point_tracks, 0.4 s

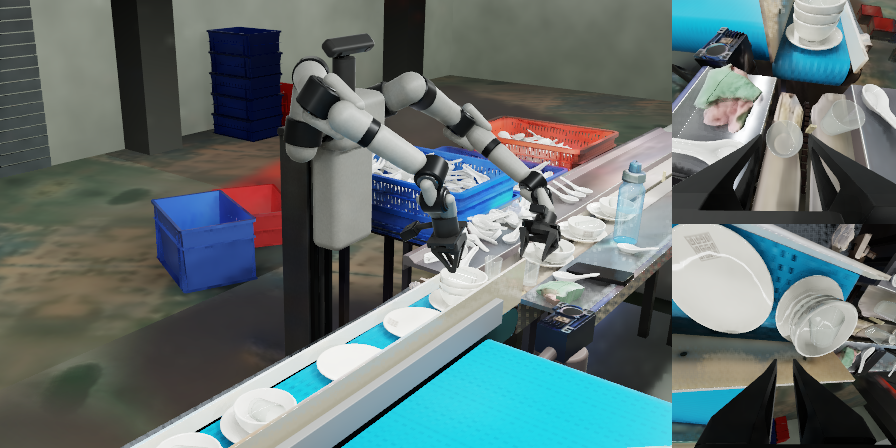R 269 96 1749, 23 87 43, 43 -49 76, 19. L 532 83 2060, -41 80 -44, -86 -17 48, 56. Base. Camera 835, 0 -94 -34
0: (444.6, 220.2, 1.697)
1: (450.7, 270.4, 1.734)
2: (456.0, 261.4, 1.763)
10: (545.5, 219.6, 2.113)
11: (518.9, 252.1, 2.078)
12: (546.6, 257.6, 2.041)
base: (0.000, 0.000, 0.000)

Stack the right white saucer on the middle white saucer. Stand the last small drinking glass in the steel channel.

0: (438.7, 220.1, 1.686)
1: (440.3, 272.4, 1.715)
2: (450.4, 265.2, 1.741)
10: (547.9, 202.2, 2.097)
11: (520.2, 235.2, 2.068)
12: (548.3, 240.8, 2.029)
